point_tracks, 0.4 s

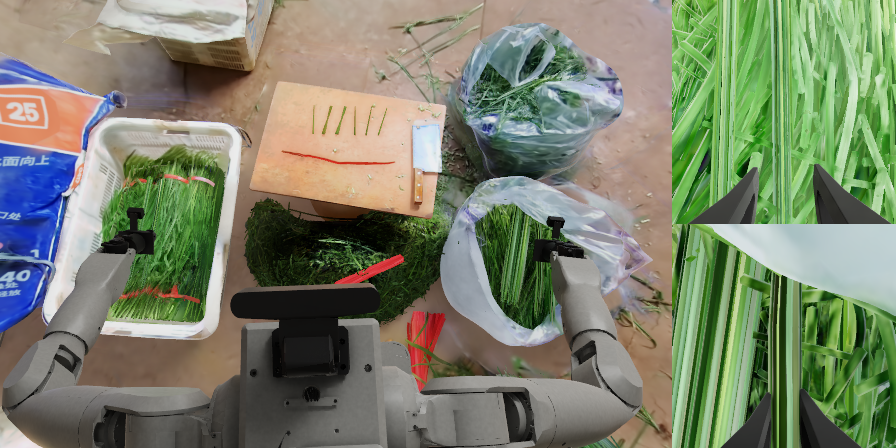R 637 74 1531, 3 -10 99, 99 10 -2, 16. L -584 39 1529, 4 -19 98, 100 6 -3, 34. Camera 1367, 0 -33 -94
0: (555.9, 253.7, 1.412)
1: (534.3, 247.0, 1.531)
2: (546.0, 248.3, 1.531)
10: (131.1, 245.5, 1.411)
11: (156.9, 237.0, 1.528)
12: (139.8, 235.9, 1.530)

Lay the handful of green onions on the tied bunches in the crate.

0: (558.1, 248.0, 1.354)
1: (536.4, 241.8, 1.474)
2: (546.9, 242.9, 1.473)
10: (127.0, 240.7, 1.354)
11: (154.2, 232.5, 1.471)
12: (136.0, 231.3, 1.472)
